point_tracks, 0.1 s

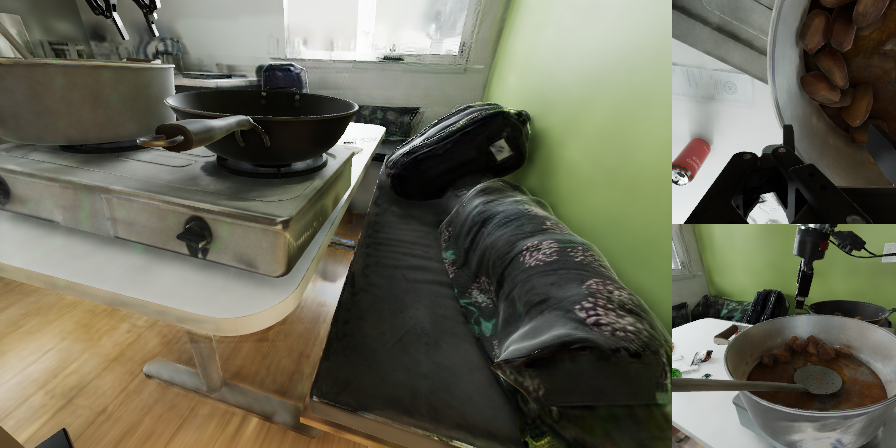R -425 -411 586, 7 74 67, -98 16 -8, 59. Camera 287, 5 -87 -50
0: (103.4, -44.1, 0.505)
1: (158.2, 31.8, 0.589)
2: (120.1, 35.7, 0.583)

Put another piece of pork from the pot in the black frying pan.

0: (88.7, -27.1, 0.521)
1: (149.0, 41.9, 0.609)
2: (109.7, 49.7, 0.598)
